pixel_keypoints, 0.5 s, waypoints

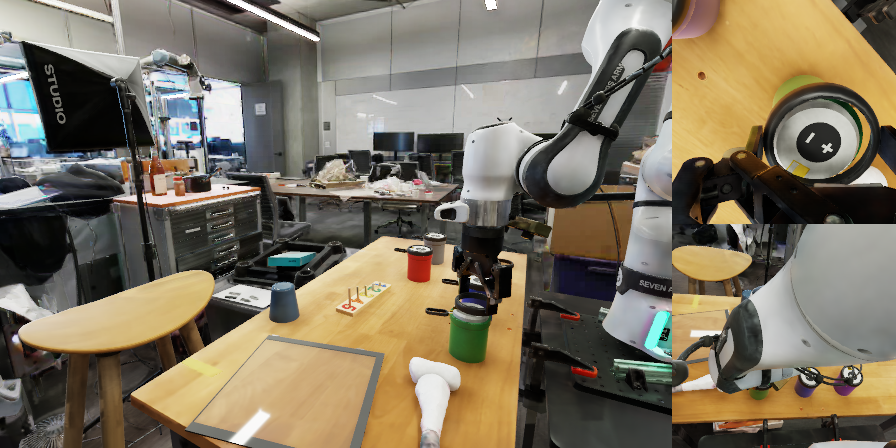R 281 159 684, 2 97 24, 24 23 -94, 79. Camera 426, -1 -97 -23

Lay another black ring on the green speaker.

R640534495627611468644631522
